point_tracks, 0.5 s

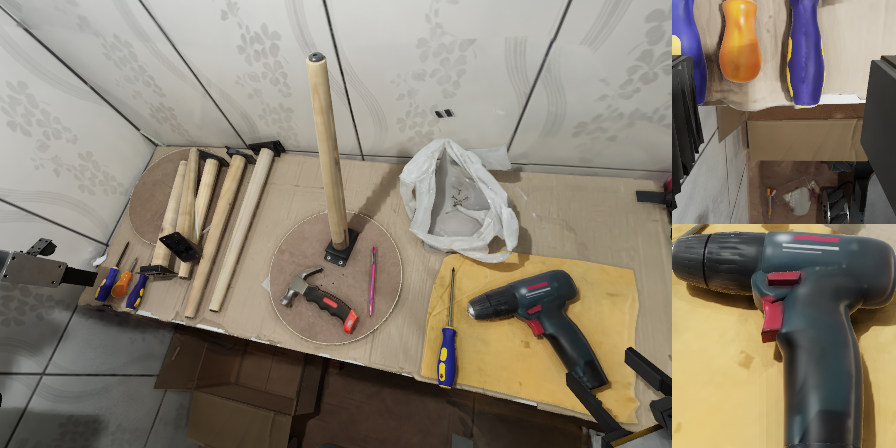R 357 198 438, -16 -45 88, 91 -40 -4, 72. L -511 103 654, 23 30 93, 95 12 -27, 50. Camera 681, -21 -39 -90
0: (711.4, 475.6, 0.333)
1: (573.6, 387.6, 0.440)
2: (639.7, 360.8, 0.437)
10: (6.6, 264.7, 0.543)
11: (89.8, 279.0, 0.645)
12: (63.6, 273.3, 0.664)

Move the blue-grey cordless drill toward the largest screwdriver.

0: (759.0, 539.9, 0.302)
1: (598.6, 428.9, 0.410)
2: (670.1, 400.6, 0.406)
10: (6.6, 264.7, 0.543)
11: (89.9, 279.0, 0.645)
12: (63.6, 273.3, 0.664)
